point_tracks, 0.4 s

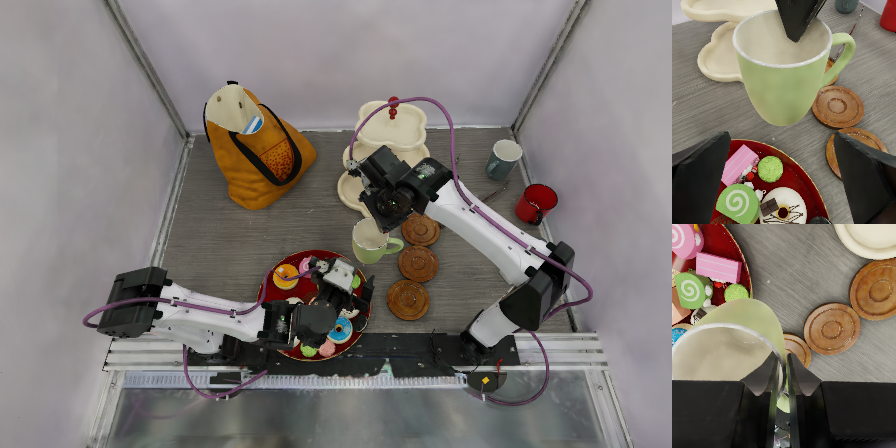R 106 3 844, -21 16 97, 81 -52 26, 5. L 38 101 819, 48 -71 51, 87 40 -27, 86. Camera 963, -4 -50 -86
0: (402.0, 216.0, 0.728)
1: (377.8, 228.3, 0.841)
2: (386.4, 222.5, 0.847)
10: (326.4, 314.5, 0.757)
11: (374.8, 280.1, 0.804)
12: (332.5, 259.3, 0.833)

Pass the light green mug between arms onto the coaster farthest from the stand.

0: (409.9, 221.4, 0.731)
1: (385.3, 231.7, 0.844)
2: (392.1, 227.2, 0.849)
10: (326.7, 314.3, 0.756)
11: (375.2, 279.8, 0.803)
12: (332.8, 259.1, 0.832)
